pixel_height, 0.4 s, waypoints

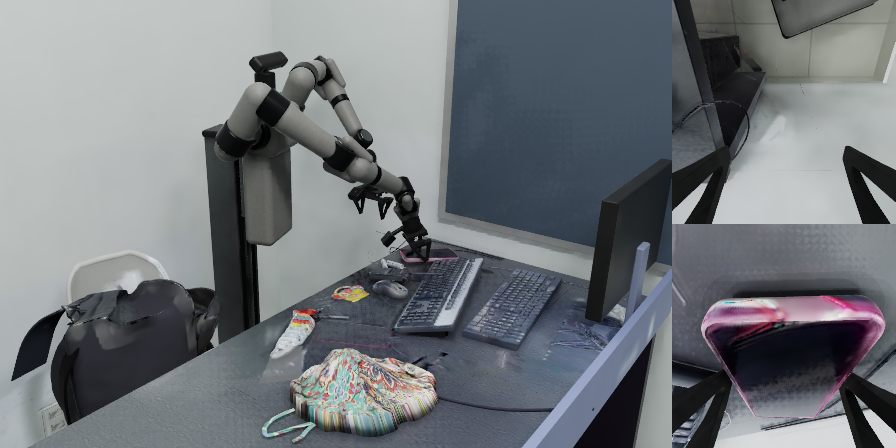R 277 817 1961, 34 94 5, -15 0 99, 84. L 122 733 2113, 0 100 1, -77 0 64, 89. Camera 839, 0 34 94, 100 0 0

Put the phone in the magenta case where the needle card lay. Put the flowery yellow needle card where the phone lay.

R421253022500498500486 L372213105500500500501
